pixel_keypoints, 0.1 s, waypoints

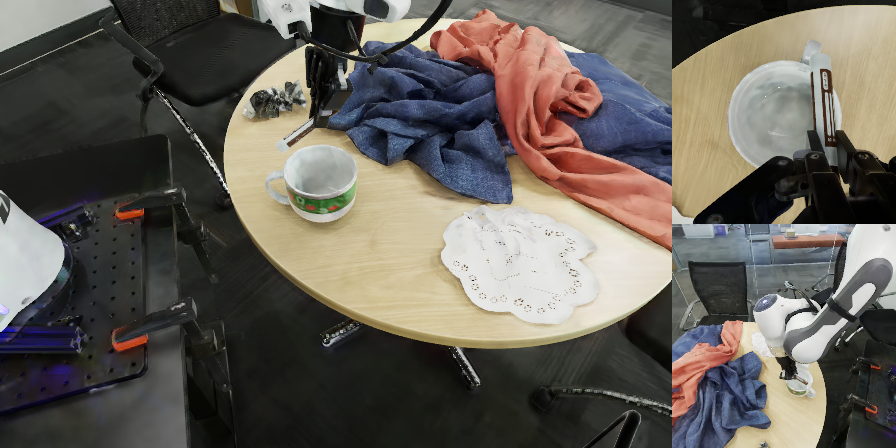R -26 -166 706, -19 73 65, -35 -67 65, 15. Camera 606, -2 -63 -78

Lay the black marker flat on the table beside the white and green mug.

R487226592467339570462331553
